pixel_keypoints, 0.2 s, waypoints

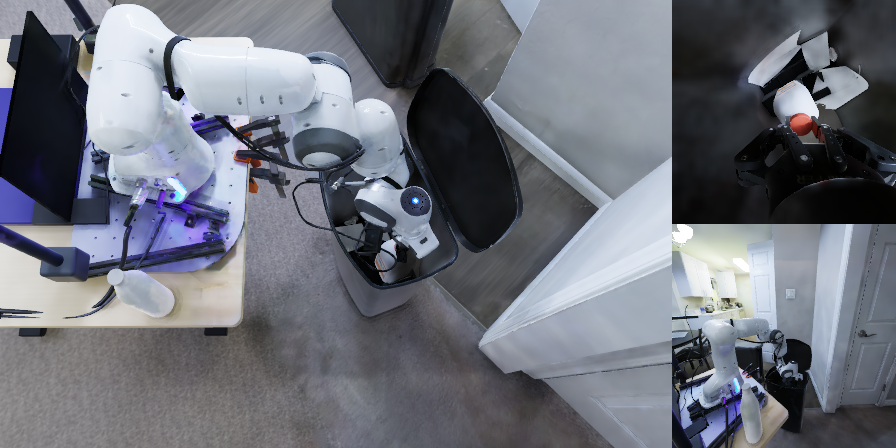R 181 63 1613, 1 33 94, 15 -93 33, 40. Camera 1206, 0 -30 -96

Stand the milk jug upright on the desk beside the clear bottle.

R571504464565531470565519463
